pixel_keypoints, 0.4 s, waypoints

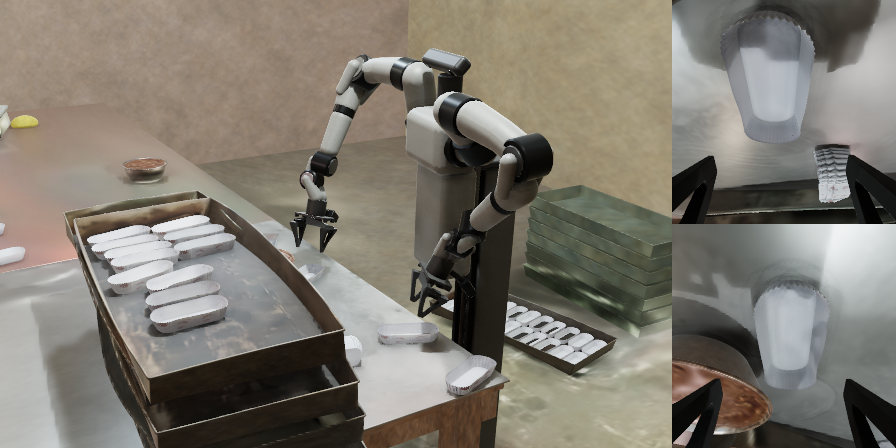R -75 63 2209, -16 98 8, 87 18 -46, 77. L 199 195 1847, -44 86 27, 12 35 -93, 81. Camera 914, 0 -94 -34

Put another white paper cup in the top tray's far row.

R484494508462550509494560508 L607581514588659512579628516
